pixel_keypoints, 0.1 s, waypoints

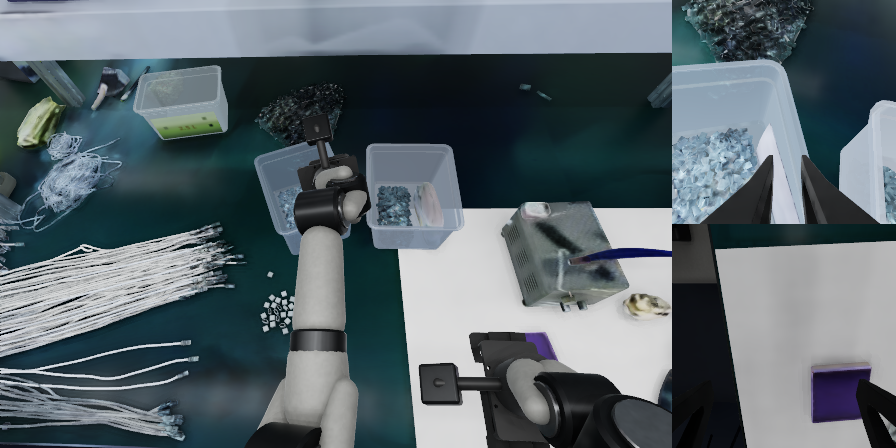R 207 232 458, 2 54 84, 4 -84 54, 89. L -10 -109 662, 0 -40 92, 97 -20 -9, 17. Camera 669, -3 -49 -87

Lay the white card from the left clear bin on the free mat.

R693738500661825503644695498 L493445502504412501483420501
